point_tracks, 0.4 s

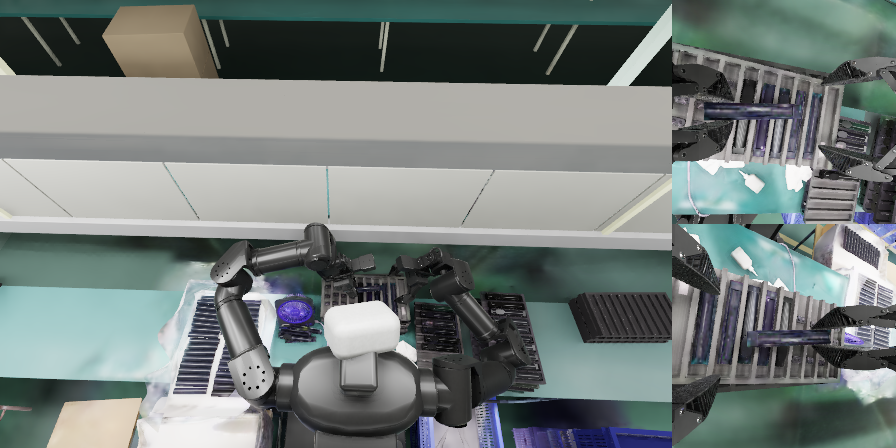R 208 248 1235, -53 51 68, -11 -84 54, 92. L 72 244 1208, 37 47 80, 13 83 -55, 21. Camera 1417, 0 -54 -84
0: (412.3, 276.8, 1.153)
1: (393.6, 303.6, 1.205)
2: (387.8, 275.6, 1.265)
10: (344.1, 278.7, 1.112)
11: (356.3, 294.6, 1.197)
12: (354.5, 284.4, 1.219)

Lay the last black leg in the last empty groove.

10: (347.8, 279.4, 1.110)
11: (358.2, 294.1, 1.199)
12: (357.2, 287.0, 1.214)
